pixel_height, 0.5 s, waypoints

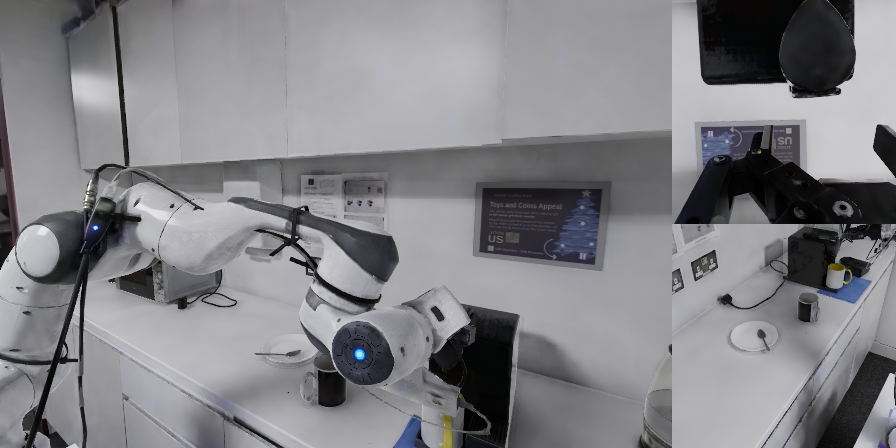R 208 271 618, 54 25 80, -83 -1 56, 79. Camera 559, 0 12 99, 100 0 0

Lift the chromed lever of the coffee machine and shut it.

R443324281500499498501
